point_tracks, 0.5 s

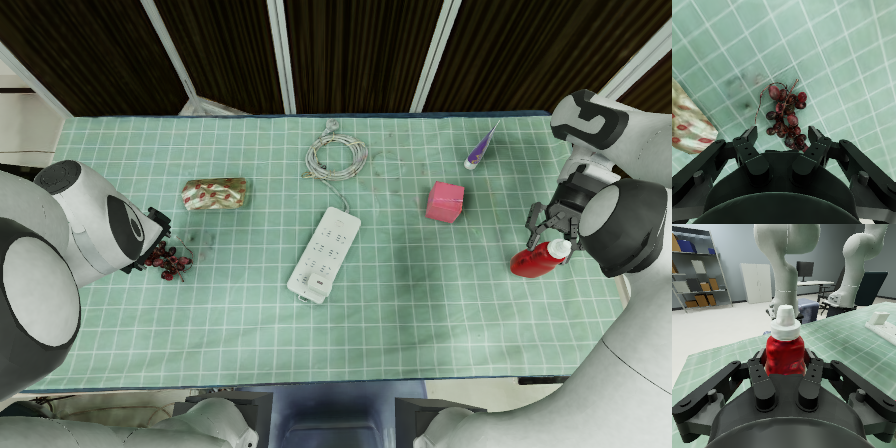R 461 61 787, -44 90 -2, -89 -43 15, 58. L -418 60 831, -3 39 92, -47 81 -36, 80. Camera 852, 2 -38 -92
0: (571.1, 202.5, 0.790)
1: (565.2, 259.9, 0.781)
2: (530.3, 244.0, 0.793)
10: (127.8, 230.3, 0.721)
11: (139.6, 268.5, 0.813)
12: (167.8, 232.2, 0.849)

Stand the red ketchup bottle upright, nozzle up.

0: (569.2, 203.7, 0.799)
1: (555.4, 256.5, 0.790)
2: (538.3, 248.8, 0.796)
10: (132.9, 233.5, 0.740)
11: (144.0, 270.4, 0.833)
12: (171.5, 234.7, 0.869)
